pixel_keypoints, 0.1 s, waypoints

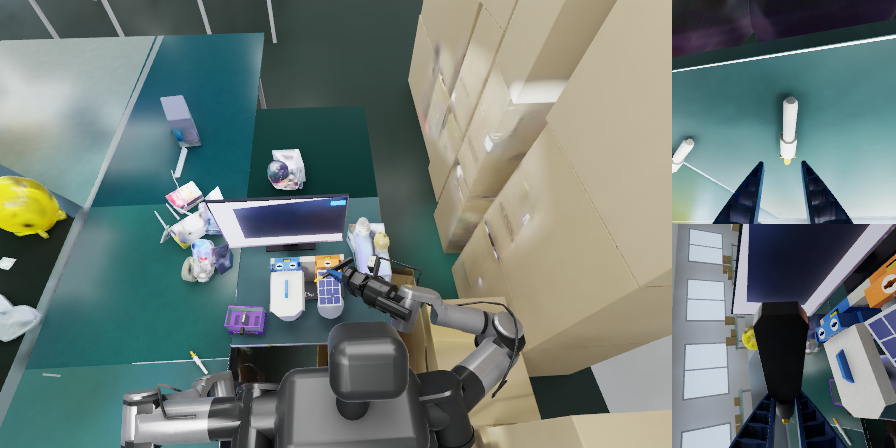R -17 159 1153, -76 -28 58, 34 60 72, 14. L -476 620 1270, -48 43 76, -11 84 -54, 28. Camera 1450, 0 -55 -83

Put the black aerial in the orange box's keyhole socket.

R521584514489569510492570503 L374761505363777502369750507
